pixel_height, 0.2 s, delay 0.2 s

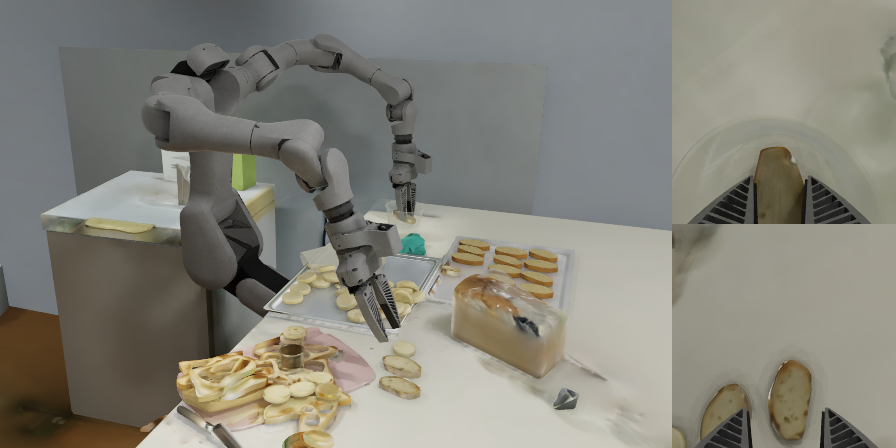R 101 674 1251, 38 92 -14, -49 7 -87, 46. L 228 771 2193, 7 100 -6, -64 0 -76, 31. Camera 803, 0 34 94, 100 0 0

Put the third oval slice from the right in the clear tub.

R388328129500500500502 L407216030501500500515
